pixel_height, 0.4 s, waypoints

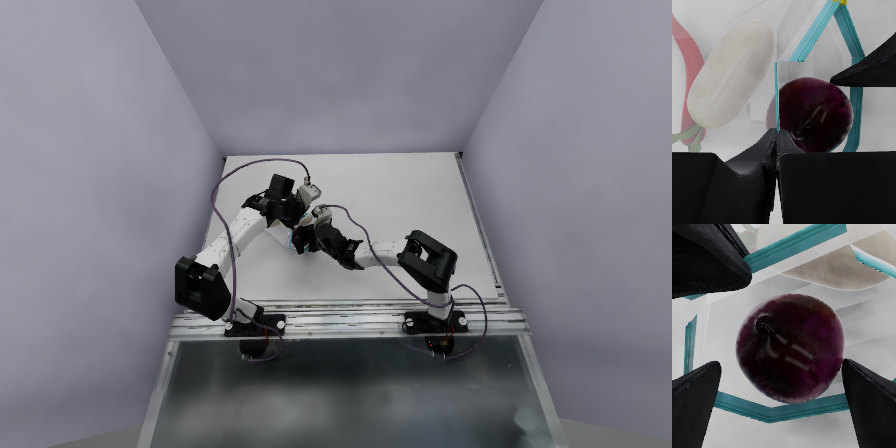R -132 850 435, -65 39 65, 75 41 52, 85. L -153 792 473, 32 83 45, 70 10 -70, 1. Camera 951, -2 87 50, 100 2 0

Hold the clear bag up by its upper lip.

R308239110500500499498 L297219161502500501499
